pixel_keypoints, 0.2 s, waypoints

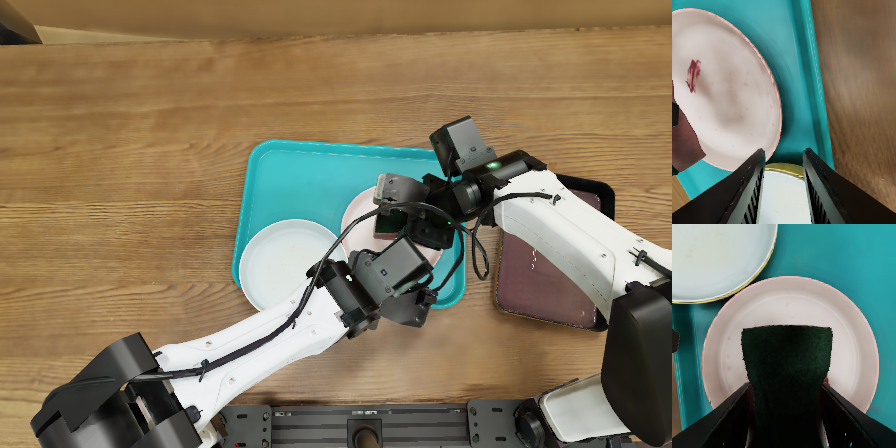R 115 1 744, -41 24 88, 21 -92 34, 45. L 53 94 726, 16 1 99, -27 96 4, 26. Camera 788, -2 -33 -95

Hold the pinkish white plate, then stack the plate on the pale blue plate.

R615471500566526501572476499 L528605509528607509539564507
